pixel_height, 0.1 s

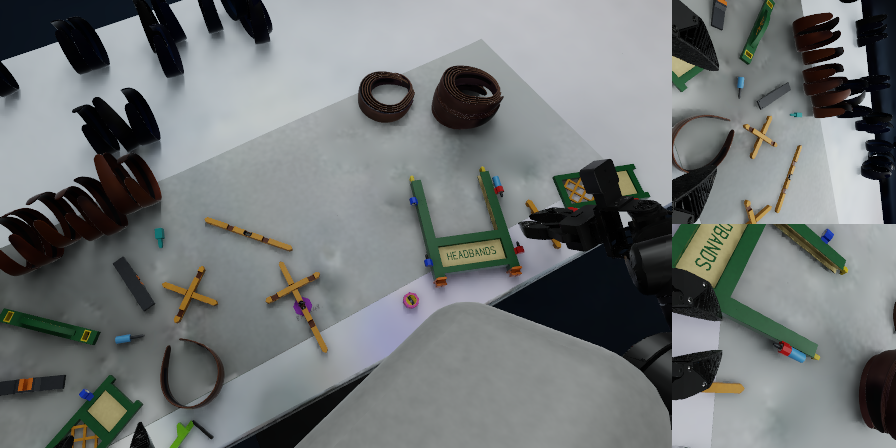R 420 811 338, -33 84 44, 84 5 54, 30. L -328 647 -49, -14 59 80, 98 0 18, 92. Camera 872, 0 93 38, 100 0 0

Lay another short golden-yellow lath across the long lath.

R561233050497515494501
